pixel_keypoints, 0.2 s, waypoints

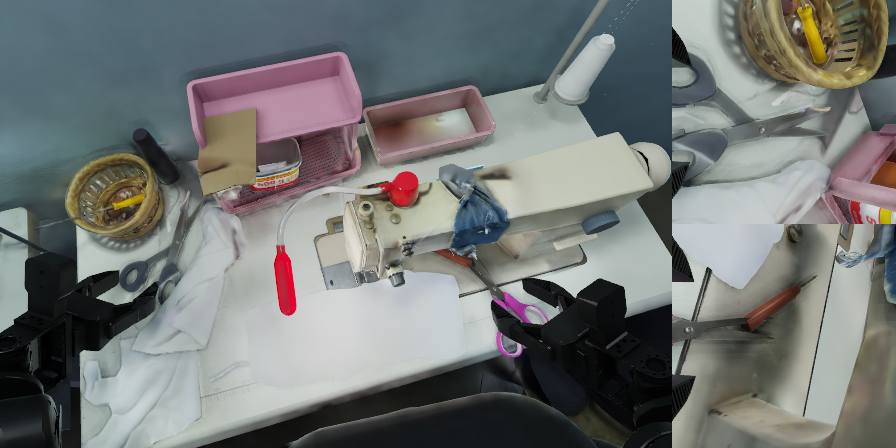R 292 121 693, -40 -33 85, 85 -48 21, 64. L -340 101 701, 19 -32 93, 96 27 -11, 66. Camera 726, 0 -40 -91

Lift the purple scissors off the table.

R722649535649608532674581524 L261639531332594527290576526
